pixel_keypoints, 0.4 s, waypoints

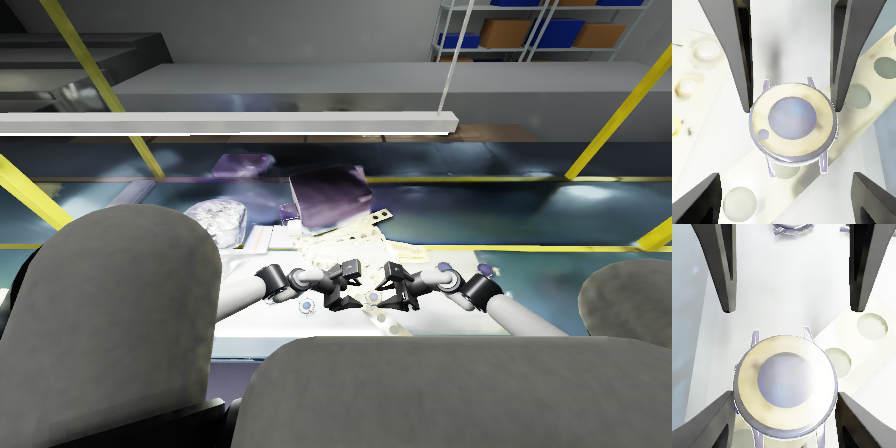R 121 201 651, -78 43 44, 1 -71 70, 46. L 60 192 647, 82 40 41, -1 72 -69, 60. Base. Camera 685, -1 -70 -72

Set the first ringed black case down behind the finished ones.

R585587500544623504542594495 L496589504534632500531587508
